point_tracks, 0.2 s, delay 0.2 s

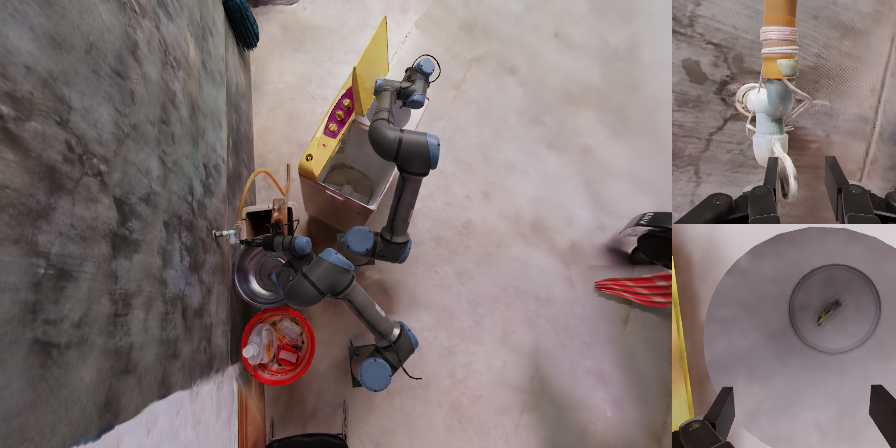R 285 -612 1612, -28 11 95, 85 50 19, 88. L -420 81 1472, -94 -4 33, 33 -4 94, 33. Camera 2259, 0 -25 -97
0: (404.2, 90.2, 1.498)
1: (384.0, 96.1, 1.602)
2: (401.4, 108.3, 1.623)
10: (267.4, 243.2, 1.432)
11: (248.0, 241.1, 1.496)
12: (241.1, 242.1, 1.447)

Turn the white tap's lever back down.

0: (404.2, 90.1, 1.498)
1: (384.0, 96.1, 1.602)
2: (401.4, 108.2, 1.623)
10: (268.6, 243.1, 1.445)
11: (248.4, 241.2, 1.505)
12: (242.1, 242.1, 1.455)
